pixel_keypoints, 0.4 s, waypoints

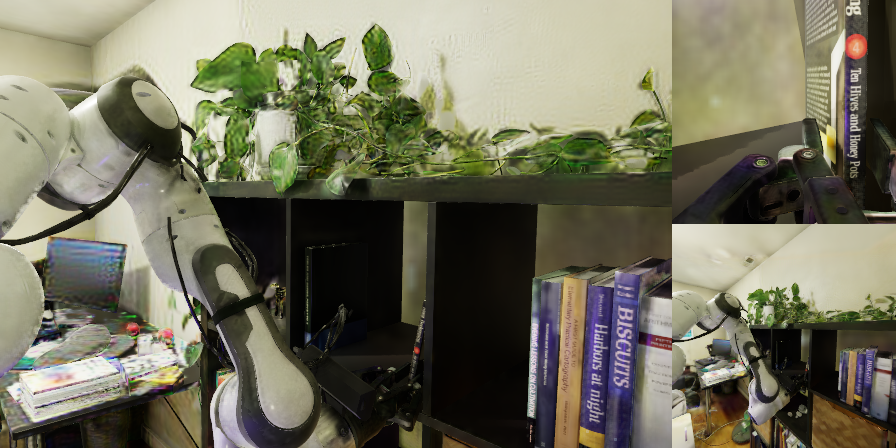R 127 250 745, 75 -27 60, 66 25 -71, 30. Camera 346, 1 -100 -7

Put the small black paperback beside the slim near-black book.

R526788508566719507589740507
